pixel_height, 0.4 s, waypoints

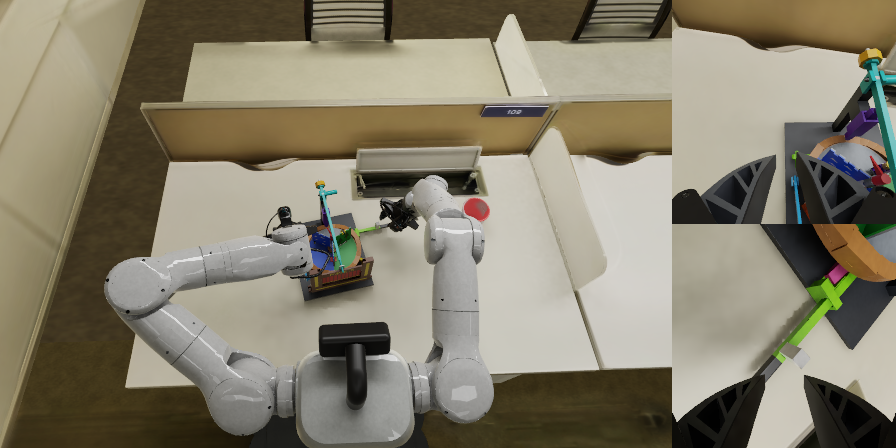R 185 1202 684, -39 90 17, -79 -43 44, 30. L -124 1018 549, -15 77 62, 97 -1 25, 26. Camera 1272, 1 87 48, 100 -1 0

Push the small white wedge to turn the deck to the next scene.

R384222071524450504501 L288229253500500500501
